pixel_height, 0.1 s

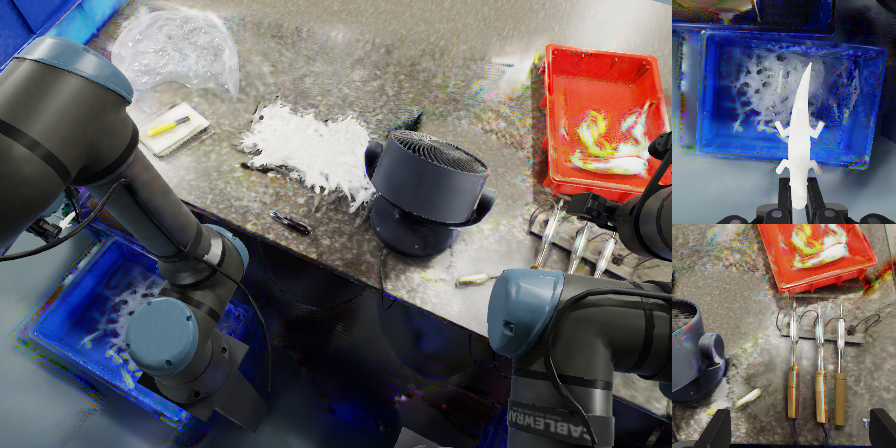R 376 599 312, 19 87 44, 91 1 -42, 88. L -639 1012 495, 0 100 0, 93 0 -37, 12. Camera 1022, 0 88 47, 100 0 0

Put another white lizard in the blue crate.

L051241008500499500488
